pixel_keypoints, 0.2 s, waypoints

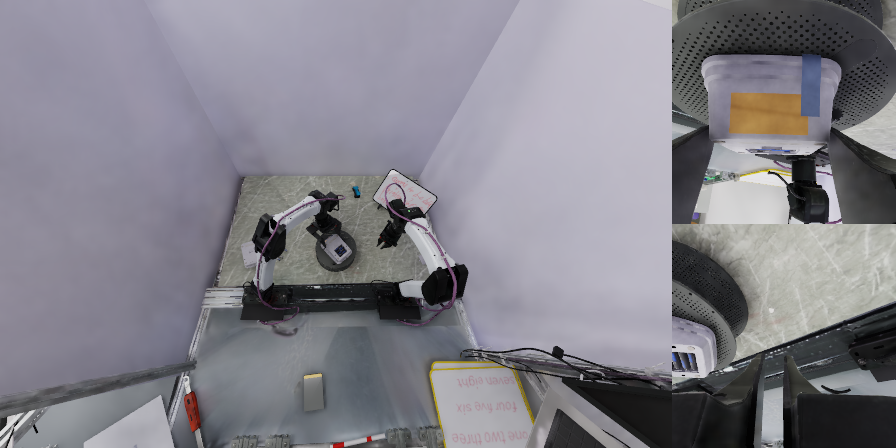R 204 94 886, -13 40 91, 80 58 -13, 13. L -26 71 941, 10 63 77, 73 -57 37, 84. Camera 972, 3 -50 -87

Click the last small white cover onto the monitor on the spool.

R575519497558532493567538496 L491503529496520519488531532
